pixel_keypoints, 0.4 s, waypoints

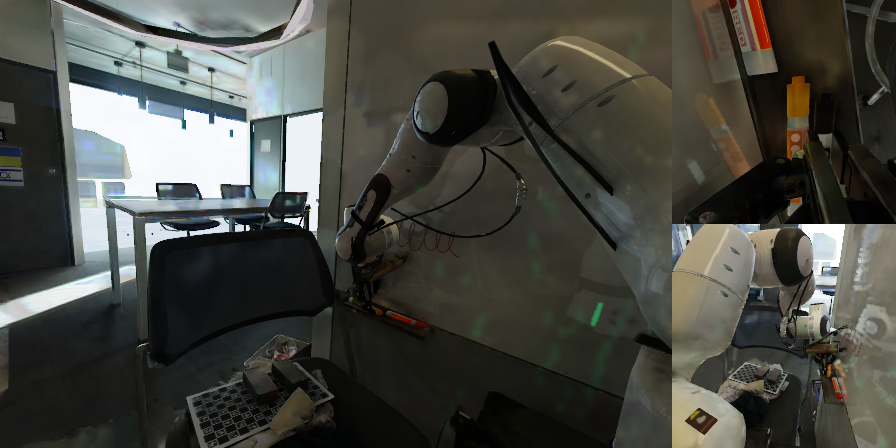R 101 268 889, 11 95 29, -79 26 -55, 14. Camera 535, 6 -99 -16

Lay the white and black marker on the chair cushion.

R528564487534613483530617491
